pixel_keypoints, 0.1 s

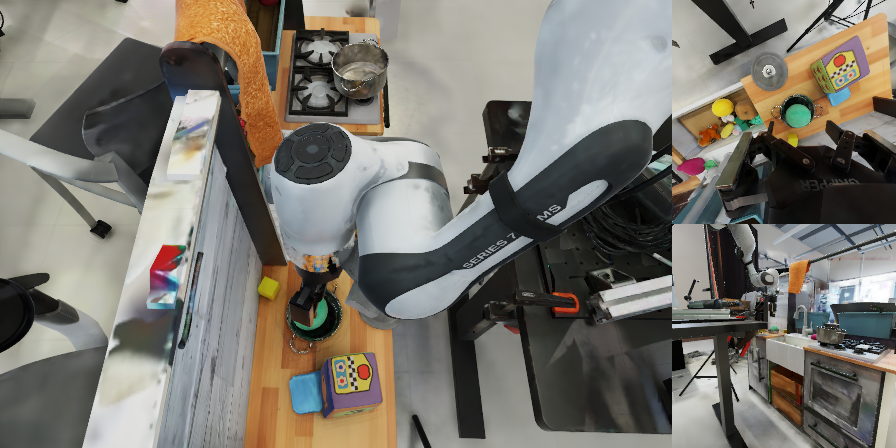R -20 103 681, 0 49 87, -40 80 -45, 89. Camera 786, 1 -46 -89

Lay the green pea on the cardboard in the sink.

R476556514493555512464643517
